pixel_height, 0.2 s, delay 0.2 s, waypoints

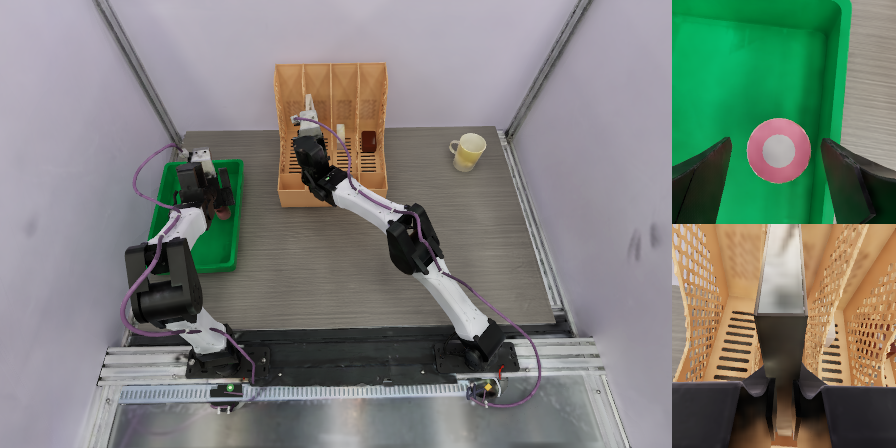R -68 801 742, -6 16 99, 99 -13 8, 9. L -350 860 598, -15 59 80, 98 0 18, 70. Camera 972, -1 86 50, 100 1 0

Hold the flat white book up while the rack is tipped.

R315120268511505512491 L214194121499500500500
